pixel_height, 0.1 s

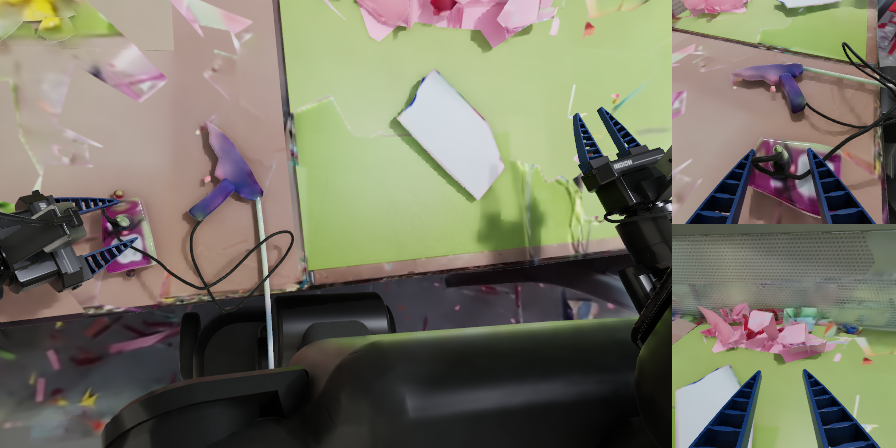R 518 548 218, -27 27 92, 96 -1 29, 40. L -145 668 60, 75 55 38, 45 0 -89, 53. Camera 721, 23 97 10, 97 -23 0

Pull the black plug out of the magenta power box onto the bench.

R590120173500500500499 L120222052501501500458
